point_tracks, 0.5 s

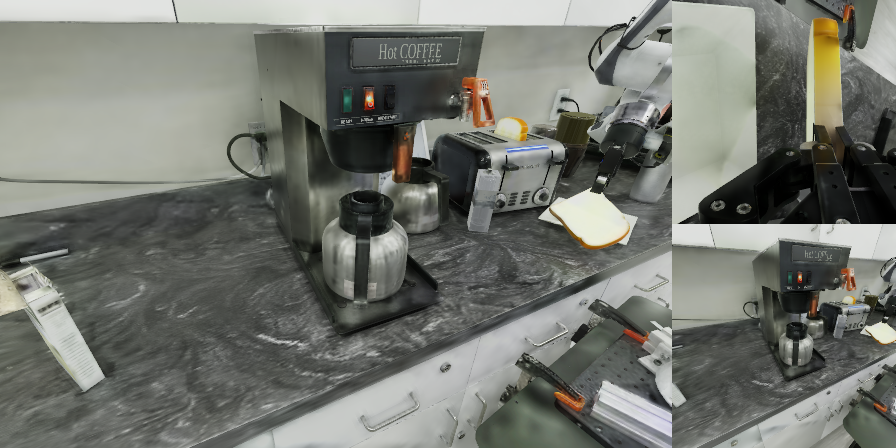R 607 -77 752, -52 85 -11, -48 -39 -79, 10. Camera 424, -2 -87 -48
0: (618.9, 148.2, 0.765)
1: (596.0, 193.8, 0.764)
2: (597.9, 187.8, 0.741)

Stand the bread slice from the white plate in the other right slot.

0: (620.5, 148.7, 0.761)
1: (599.3, 194.1, 0.756)
2: (600.4, 190.1, 0.740)
